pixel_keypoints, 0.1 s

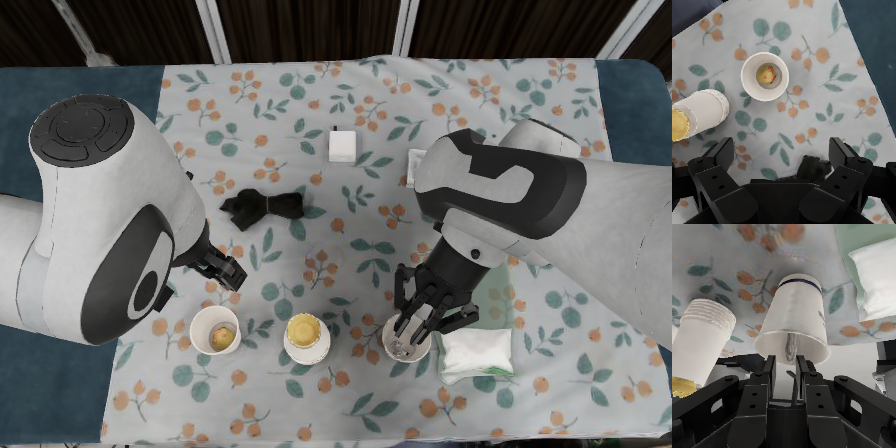R 109 151 725, -43 79 45, 87 49 -3, 19. L -176 53 653, 0 37 93, -87 -47 18, 85. Camera 837, 0 -36 -93

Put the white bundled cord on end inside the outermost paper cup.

R667523439602612445629636444 L338512500333531501400591500
